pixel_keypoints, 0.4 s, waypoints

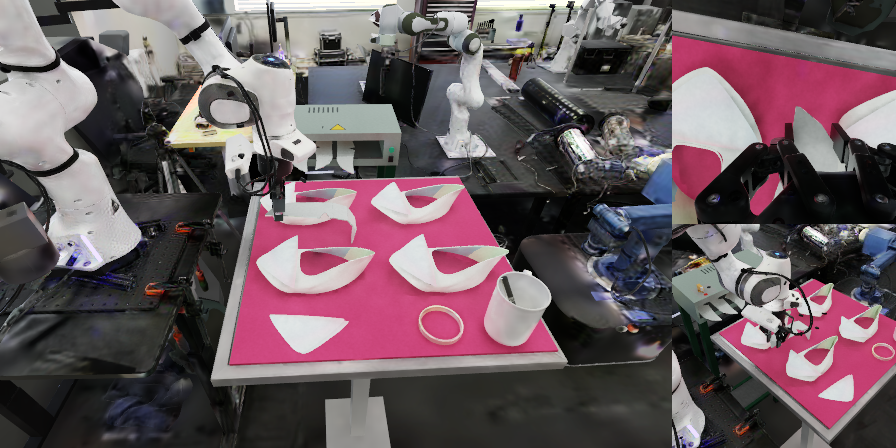R -141 -31 883, -7 77 63, -21 -63 75, 42. Camera 632, 0 -78 -63

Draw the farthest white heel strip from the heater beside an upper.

R432446535436511548436503514
